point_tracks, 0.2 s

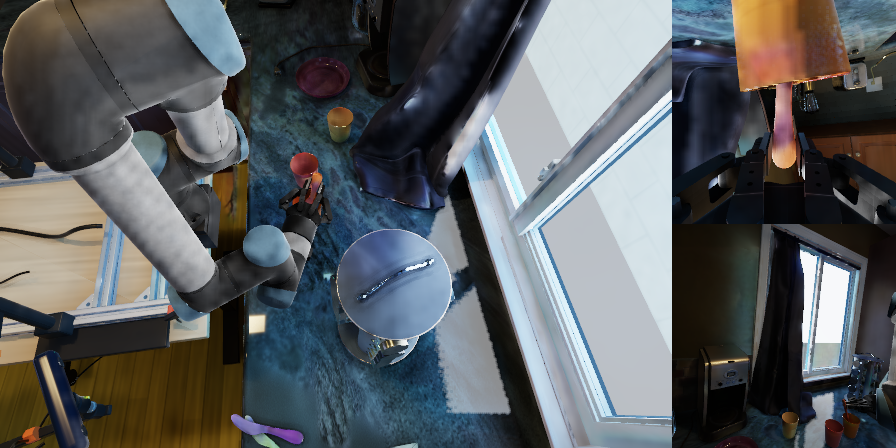R -54 -88 888, 24 -82 52, -95 -31 -5, 22. Camera 892, -1 -45 -89
0: (299.5, 228.2, 0.826)
1: (322.1, 190.5, 0.889)
2: (305.8, 185.1, 0.887)

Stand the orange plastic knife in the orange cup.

0: (301.8, 232.8, 0.827)
1: (321.7, 193.1, 0.886)
2: (314.1, 189.8, 0.884)
